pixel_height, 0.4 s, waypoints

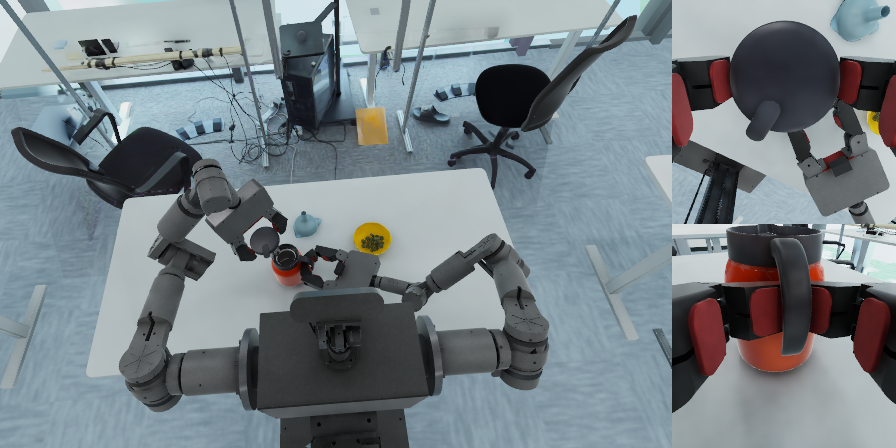R -155 1290 593, -90 26 35, 36 -1 93, 1. L -258 1122 599, 11 99 12, 75 -16 64, 85. Camera 1395, -2 86 51, 100 2 0

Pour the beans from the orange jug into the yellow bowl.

R301264104498500500499 L272245279493489504481
